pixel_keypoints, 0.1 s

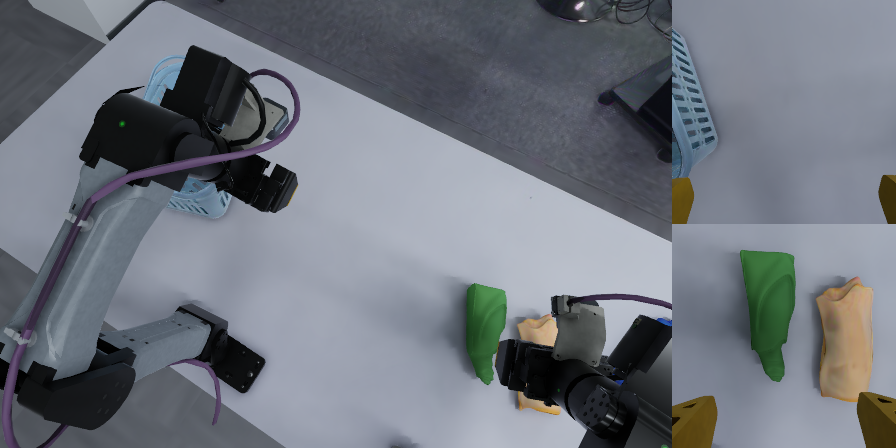R 280 184 571, 6 -2 100, 99 16 -6, 70. L -118 -75 607, 22 2 97, 85 48 -20, 89. Camera 803, 0 -38 -92

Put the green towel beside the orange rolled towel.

R751759482668691486738708485 L379403500452451499390398501
